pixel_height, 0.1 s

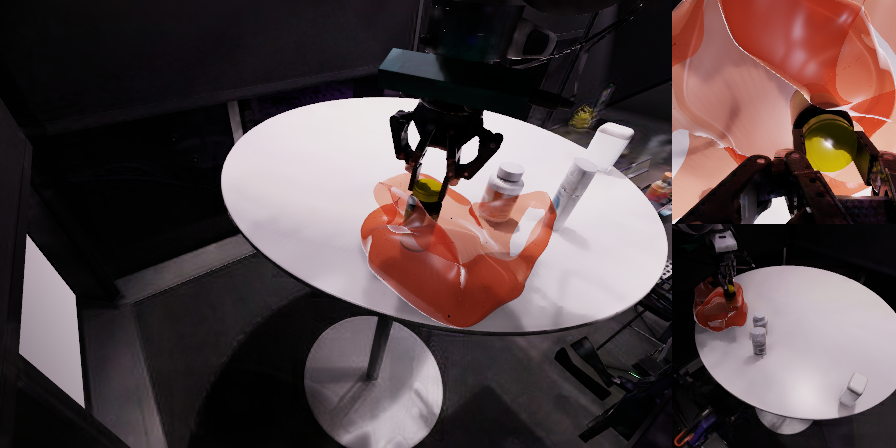R 139 238 387, -1 100 1, -87 -1 50, 39. Camera 350, 2 63 78, 100 -4 0

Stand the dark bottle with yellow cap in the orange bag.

R425185112500501499461
